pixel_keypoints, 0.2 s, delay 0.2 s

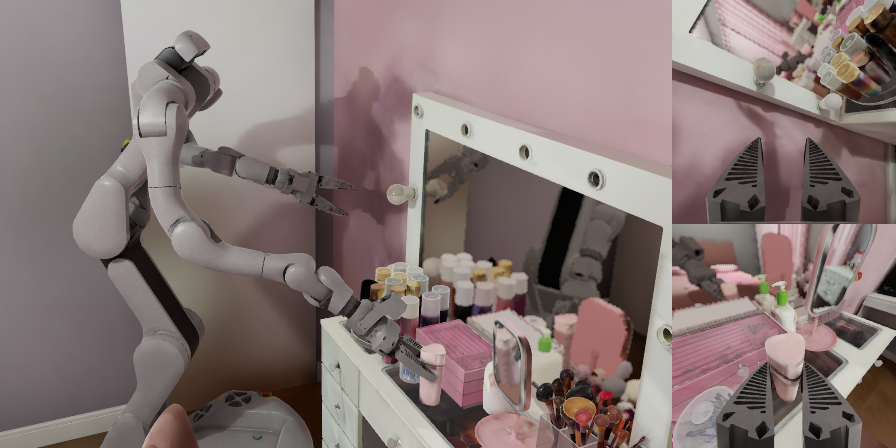R 234 354 1713, 79 61 3, -22 33 -92, 55. L 40 -73 2205, 94 30 17, -30 95 -3, 78. Camera 1013, 0 -94 -34

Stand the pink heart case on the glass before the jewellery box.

R558670500598702498596724502 L477448500508490500517442500
